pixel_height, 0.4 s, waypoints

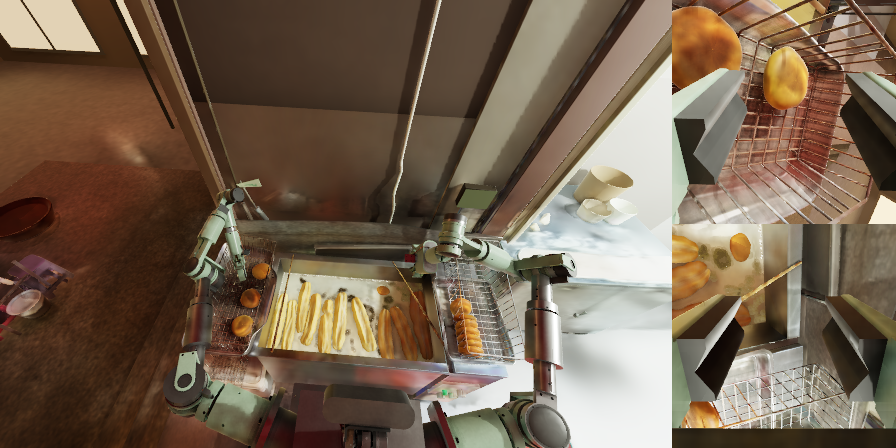R 310 836 543, 3 88 47, 7 -47 88, 41. L -367 990 561, 22 71 -67, 24 -71 -67, 47. Camera 1357, 2 75 66, 100 -2 0

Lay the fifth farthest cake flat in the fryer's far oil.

R437274441447499494501 L243276367500500500501
